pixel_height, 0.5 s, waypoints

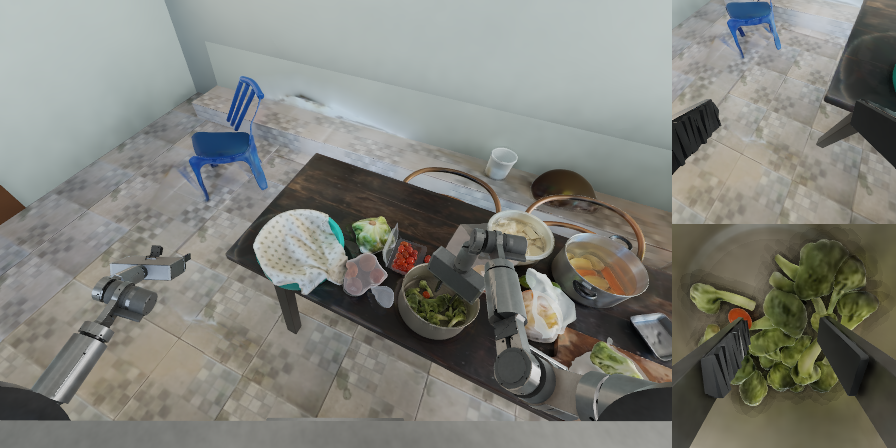R 353 943 479, 0 100 0, 66 0 -75, 50. L -528 865 572, 1 67 74, 100 1 -3, 96. Base. Camera 1028, 0 77 63, 100 0 0

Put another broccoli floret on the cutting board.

R442301039500500500501 L172257164 B500500500
